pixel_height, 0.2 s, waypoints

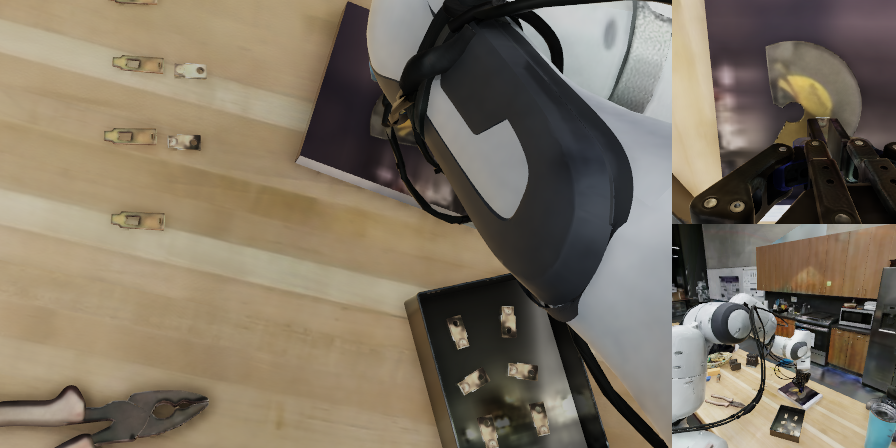R 282 660 311, 3 100 0, 26 -1 96, 11. Camera 695, 25 92 29, 96 -26 0

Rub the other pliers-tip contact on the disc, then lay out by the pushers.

R477130031500570503489
